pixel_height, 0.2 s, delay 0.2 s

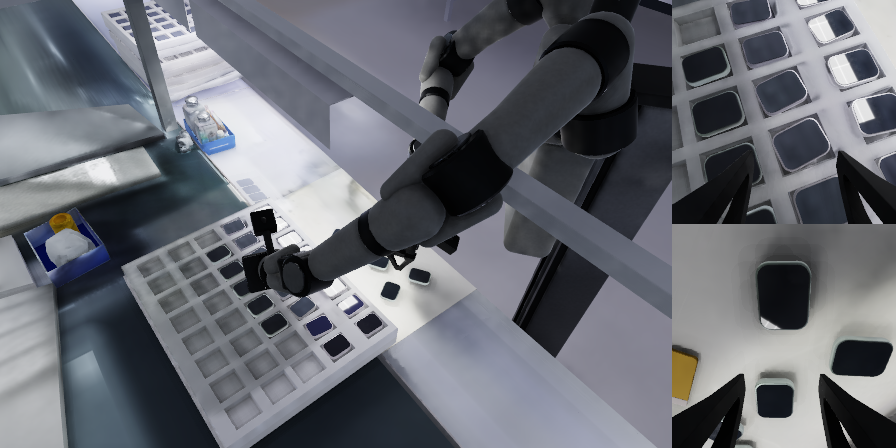R 145 809 691, -1 100 0, -35 0 -94, 49. L -133 733 607, -22 70 68, 95 1 30, 55. Camera 846, 0 71 70, 100 0 0

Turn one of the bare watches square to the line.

R391255035501501499502 L295279117500519500499
